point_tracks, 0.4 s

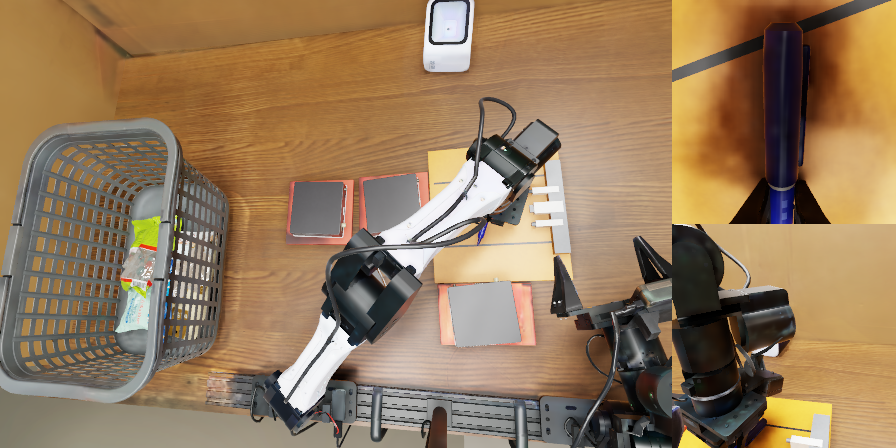R 353 42 597, -22 -94 27, 96 -25 -11, 102. L 280 -24 819, 25 20 95, 91 28 -30, 10. Camera 858, -24 -21 -95
0: (634.9, 345.8, 0.565)
1: (553.3, 266.1, 0.604)
2: (646.5, 243.8, 0.590)
10: (494.5, 193.6, 0.705)
11: (496.9, 213.2, 0.815)
12: (480.3, 208.7, 0.823)

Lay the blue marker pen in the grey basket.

0: (634.9, 345.8, 0.565)
1: (553.3, 266.1, 0.604)
2: (646.6, 243.8, 0.590)
10: (495.0, 184.9, 0.642)
11: (499.2, 203.5, 0.751)
12: (485.7, 200.0, 0.758)
